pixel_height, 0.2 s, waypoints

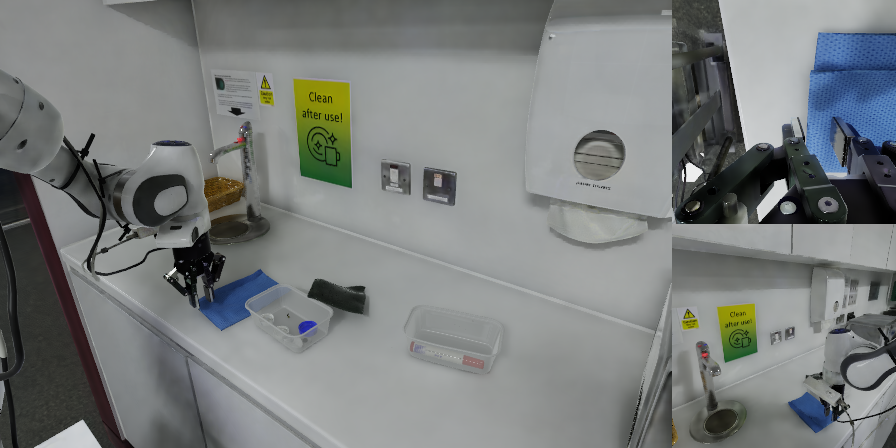R -304 540 790, 0 100 -1, 71 1 70, 28. Camera 587, -1 43 90, 100 3 0

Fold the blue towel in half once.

R203308027500500500501
